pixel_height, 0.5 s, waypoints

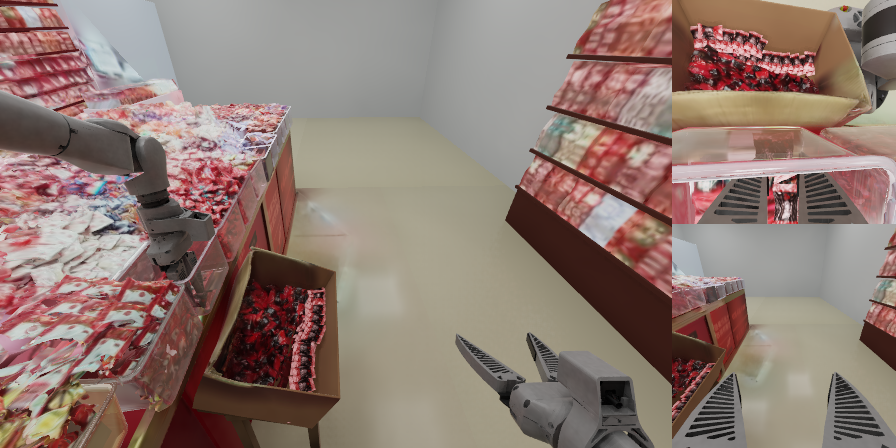R 288 447 293, -1 37 93, 100 -1 2, 119. L -347 508 458, 11 98 -15, 3 -15 -99, 39. Base. Camera 550, 0 55 83, 100 0 0

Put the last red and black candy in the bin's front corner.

L180268115513501503508 B500500499
